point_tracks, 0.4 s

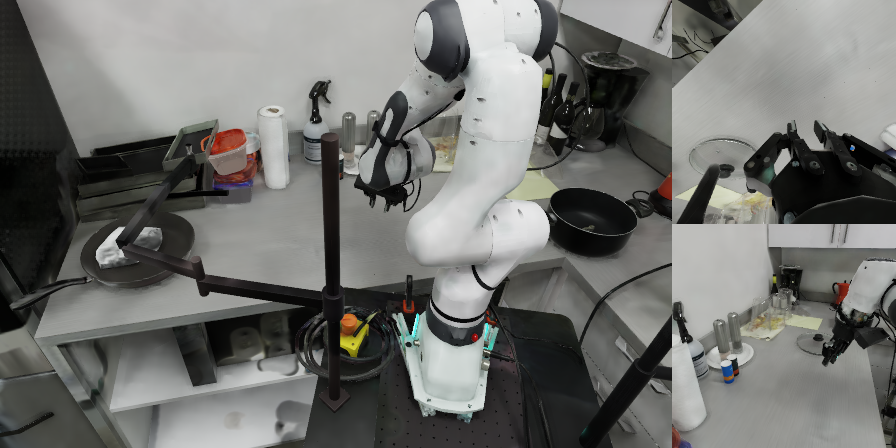R 129 -53 1309, -6 63 78, -91 -35 21, 37. Camera 906, 0 -78 -62
0: (385.7, 177.3, 1.216)
1: (388.8, 209.4, 1.303)
2: (370.7, 202.8, 1.315)

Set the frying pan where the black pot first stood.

0: (359.0, 179.3, 1.219)
1: (361.8, 211.1, 1.308)
2: (343.6, 204.9, 1.315)
